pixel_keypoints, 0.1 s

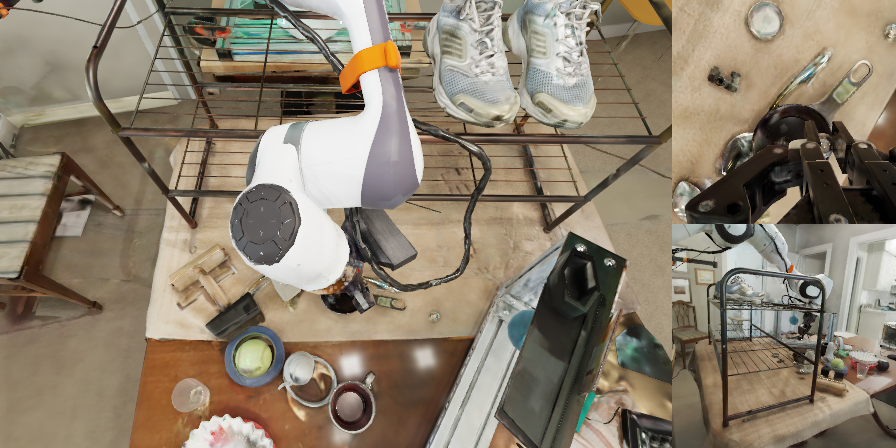R 37 97 629, 29 29 91, 50 77 -40, 17. Camera 739, 0 -45 -89

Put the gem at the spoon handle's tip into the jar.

R473540475494555476500569487
